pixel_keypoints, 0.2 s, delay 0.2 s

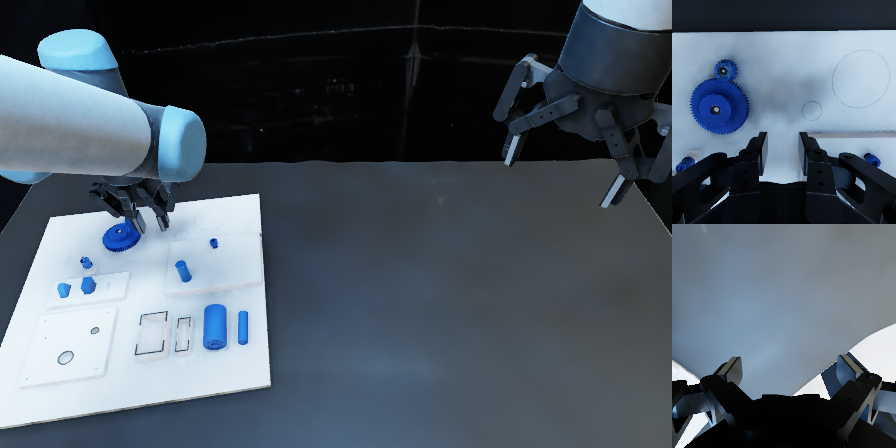R 213 -46 427, 0 68 73, 77 46 -43, 85. L -305 -5 735, 1 69 72, 99 -11 9, 28. Camera 597, -1 -68 -73

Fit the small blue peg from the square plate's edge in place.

R778250500 L356420476389504480359508480
